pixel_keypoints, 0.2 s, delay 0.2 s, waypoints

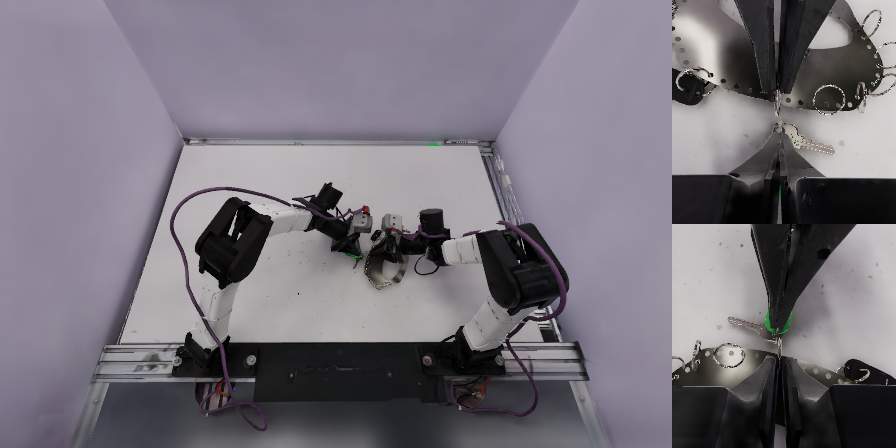R 111 81 904, -92 6 38, 16 -84 52, 2. L 66 81 916, 81 48 32, -19 75 -64, 2. Camera 854, 0 -52 -86

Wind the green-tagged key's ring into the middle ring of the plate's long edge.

R581539501539544503538537498 L489510492523542496523537489
